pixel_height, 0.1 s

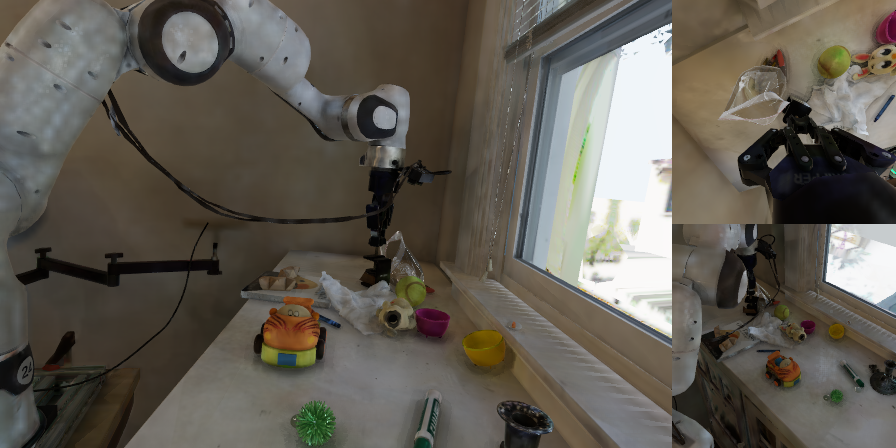R 111 155 883, 0 100 0, -42 0 -91, 32. Camera 266, 1 14 99, 100 -8 0

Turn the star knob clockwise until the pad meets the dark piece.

R377243106500551501469
